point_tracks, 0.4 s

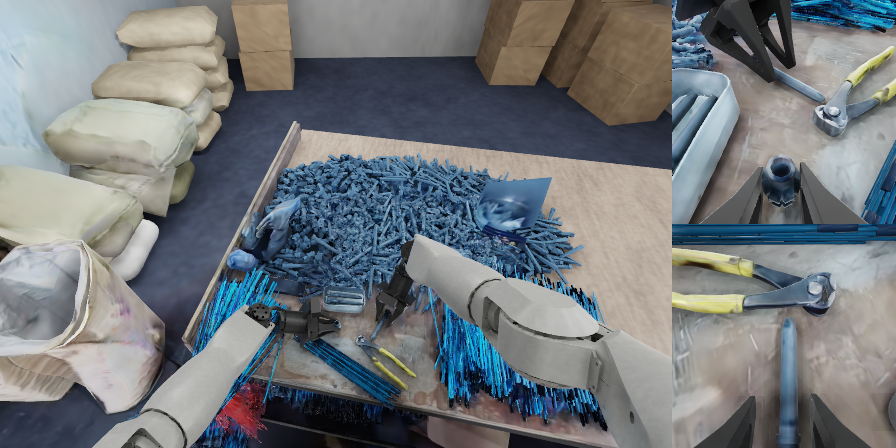R 132 264 910, -36 91 19, -83 -41 38, 33. L -3 272 889, 92 18 35, 10 74 -66, 22. Base. Camera 873, 0 -66 -75
0: (401.6, 281.8, 0.888)
1: (392.7, 325.4, 0.900)
2: (375.6, 315.4, 0.920)
10: (291.8, 322.1, 0.847)
11: (335.9, 333.2, 0.875)
12: (334.3, 318.3, 0.903)
base: (0.000, 0.000, 0.000)

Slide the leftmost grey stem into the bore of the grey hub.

0: (400.6, 282.2, 0.887)
1: (392.0, 325.9, 0.899)
2: (374.4, 315.7, 0.920)
10: (292.5, 321.9, 0.849)
11: (335.9, 329.3, 0.884)
12: (335.1, 322.3, 0.898)
